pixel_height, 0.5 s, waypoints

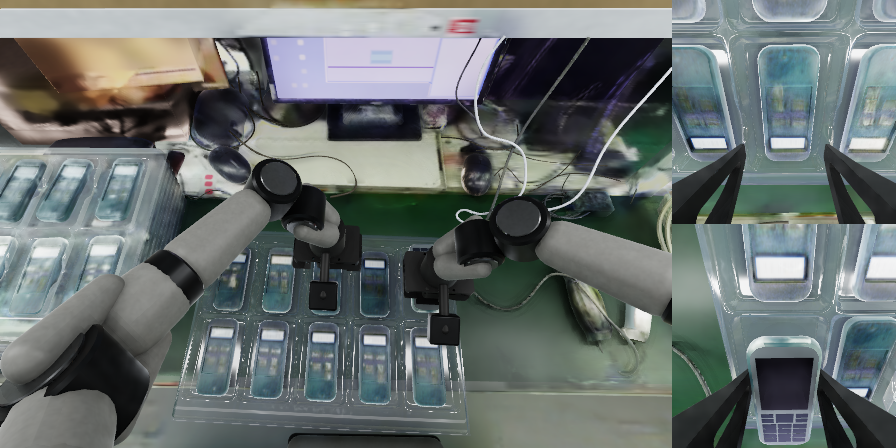R 152 642 221, 0 100 1, -100 -1 5, 53. L -19 640 270, 0 100 1, -100 0 5, 65. Camera 700, -1 88 48, 100 1 0

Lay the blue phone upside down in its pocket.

R426291053500500501489 L327266054499500500501
